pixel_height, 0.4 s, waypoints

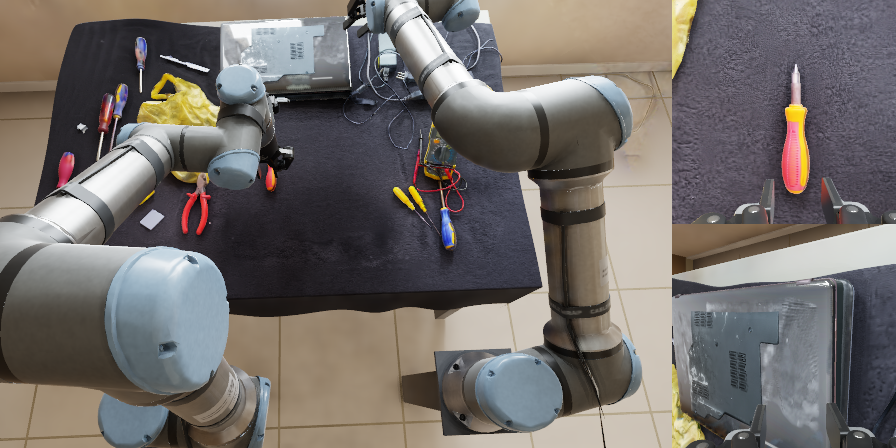R 43 839 830, -65 76 2, 76 64 8, 45. L -158 888 456, 0 100 0, 100 0 4, 36. Camera 953, 0 94 35, 100 0 0

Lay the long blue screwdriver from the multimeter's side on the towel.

R354029115500500500501 L193170119500463500499
